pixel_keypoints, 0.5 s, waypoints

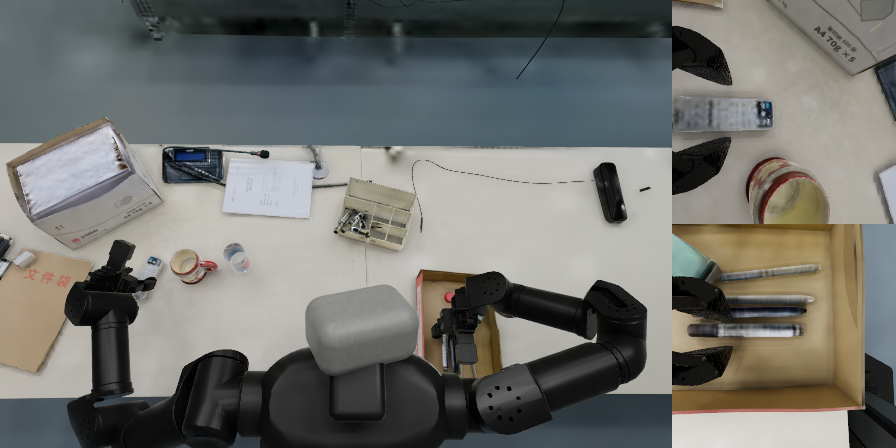R 323 338 1262, -2 53 84, -100 -5 0, 29. L -590 154 1281, 1 -6 100, 93 38 1, 65. Camera 1311, 2 -38 -92

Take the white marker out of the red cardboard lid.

R617649503610668503603668503 L287587500321584500294567500
